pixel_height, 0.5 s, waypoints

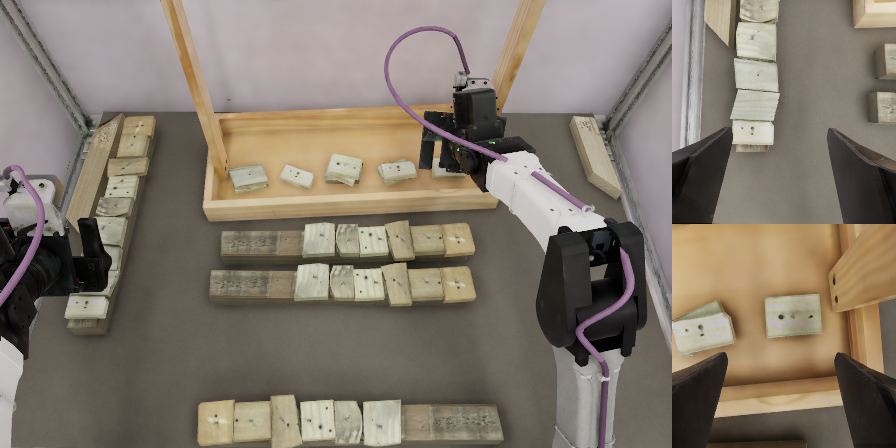R 214 774 601, 3 68 73, 100 3 -7, 87. L -381 668 335, -3 62 78, 100 2 2, 80. Camera 875, -1 86 51, 100 1 0

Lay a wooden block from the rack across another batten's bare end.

R453163073501504498499 L082267196496501498501
